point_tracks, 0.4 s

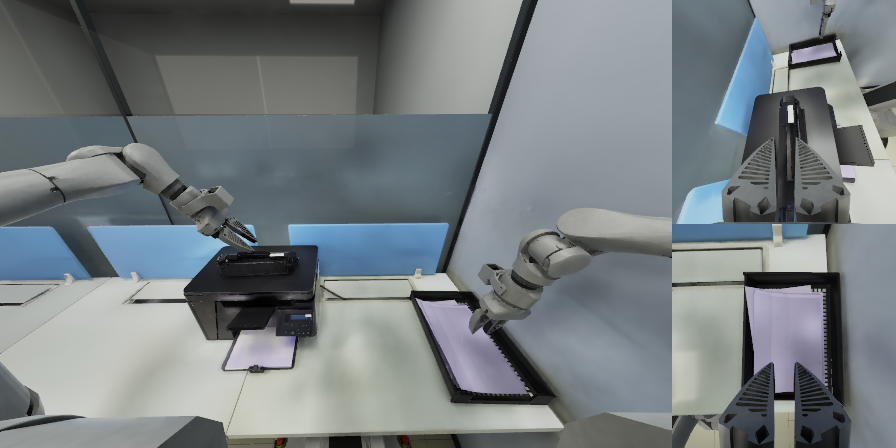R 451 329 589, 0 81 58, 100 0 -1, 35. L -289 69 636, 52 62 59, 5 66 -75, 33. Base. Camera 714, 0 -89 -46
0: (499.1, 307.7, 0.520)
1: (471.0, 328.9, 0.590)
2: (488.7, 329.0, 0.589)
10: (219.5, 222.0, 0.566)
11: (248.4, 250.3, 0.616)
12: (252.9, 238.6, 0.656)
base: (0.000, 0.000, 0.000)

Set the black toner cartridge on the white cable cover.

0: (499.1, 307.7, 0.520)
1: (470.8, 328.8, 0.590)
2: (489.0, 329.0, 0.589)
10: (221.0, 222.7, 0.568)
11: (249.5, 251.2, 0.617)
12: (254.2, 239.0, 0.659)
